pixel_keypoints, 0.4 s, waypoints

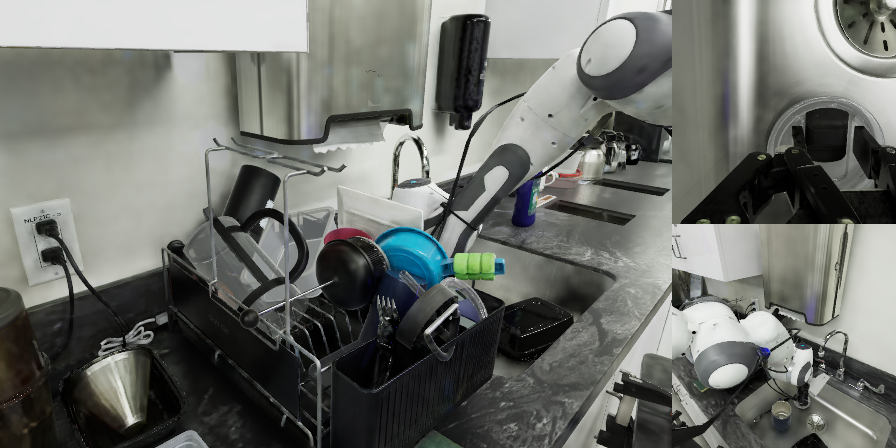R 159 236 1024, 2 92 39, 73 25 -63, 41. Camera 594, 0 -94 -34

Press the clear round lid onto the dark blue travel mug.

R571588500557648502581666497
